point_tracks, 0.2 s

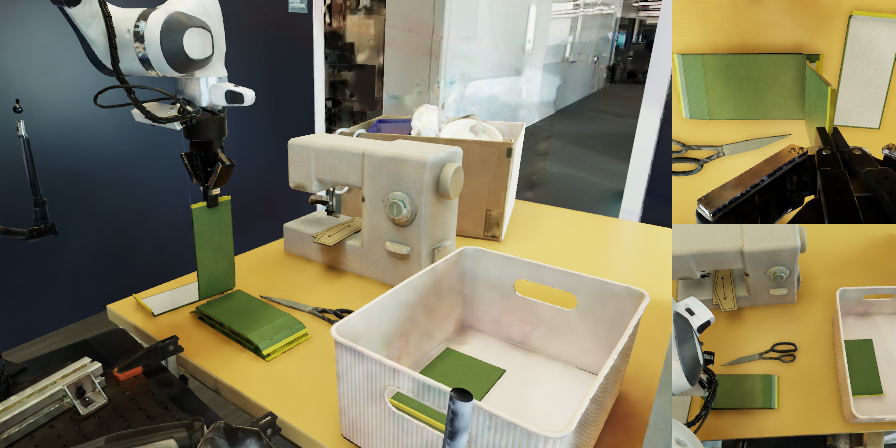R -228 -43 921, -1 94 33, -73 -23 64, 4. Camera 493, 0 -94 -33
0: (205.6, 134.4, 0.881)
1: (214.7, 201.6, 0.913)
2: (207.2, 199.0, 0.928)

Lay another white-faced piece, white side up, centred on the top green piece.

0: (206.2, 138.0, 0.881)
1: (214.7, 204.9, 0.914)
2: (208.3, 202.7, 0.927)
